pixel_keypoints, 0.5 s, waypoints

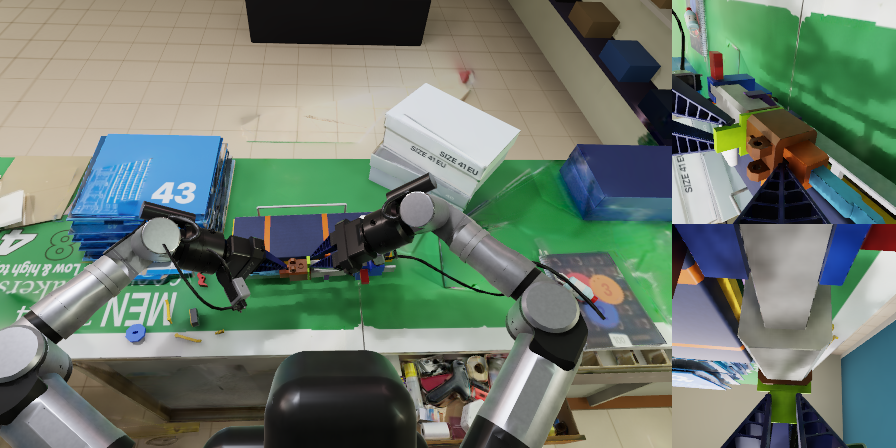R -50 85 876, -76 40 52, 10 86 -51, 19. L -119 98 881, 80 28 54, -58 60 55, 0. Camera 922, 4 -59 -81

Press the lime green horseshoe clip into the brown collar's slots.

R519529503477542507480574499 L399545500447569500451562500
